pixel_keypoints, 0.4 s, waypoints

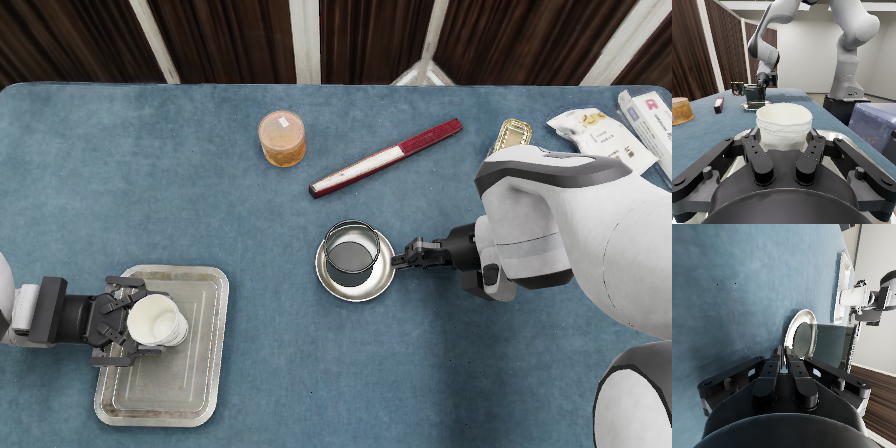R 115 66 861, -76 22 61, -65 -30 -70, 5. L -274 156 778, 99 7 13, -2 93 -37, 68. Camera 848, 1 -37 -93

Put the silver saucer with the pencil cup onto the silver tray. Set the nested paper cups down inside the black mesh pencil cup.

R632531477571553477564549481 L233633446313686445322595450
